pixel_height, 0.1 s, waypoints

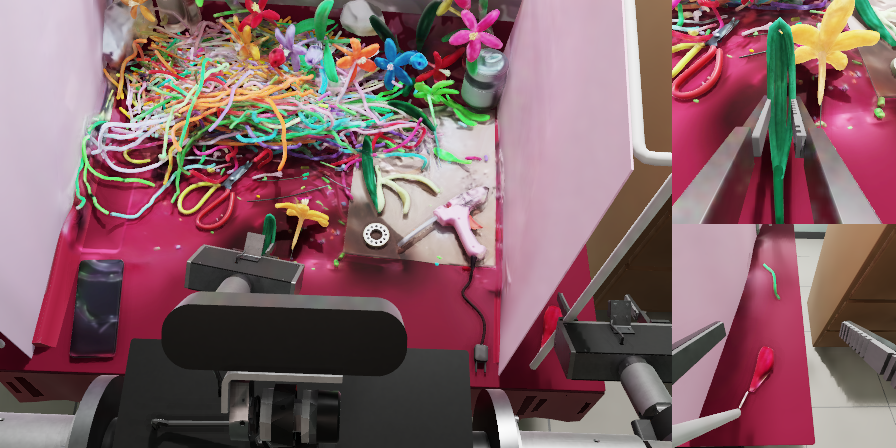R 383 1033 424, 4 62 78, 100 -2 -4, 92. L -115 1112 553, 14 69 71, 98 2 -21, 16. Camera 1166, 0 88 47, 100 0 0

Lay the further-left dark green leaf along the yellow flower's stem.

L270247045500500500495
